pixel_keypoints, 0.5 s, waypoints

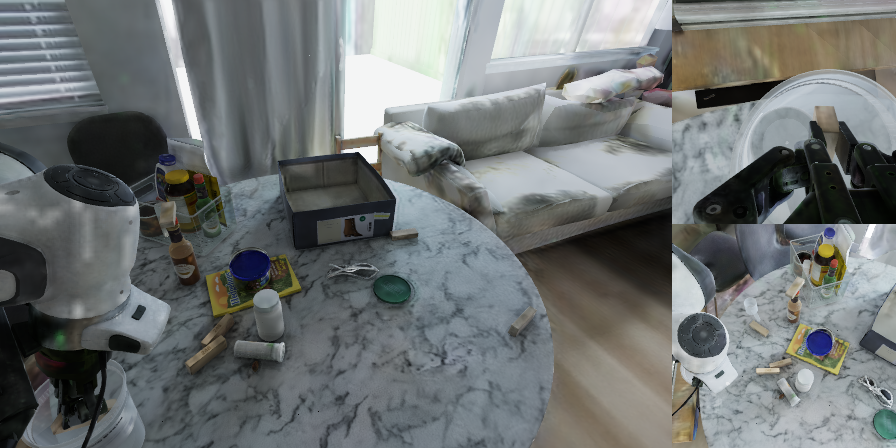R -349 249 454, -38 83 40, -71 -54 45, 15. Camera 577, 0 -81 -58

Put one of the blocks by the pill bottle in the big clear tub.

R240690505244804501230760515
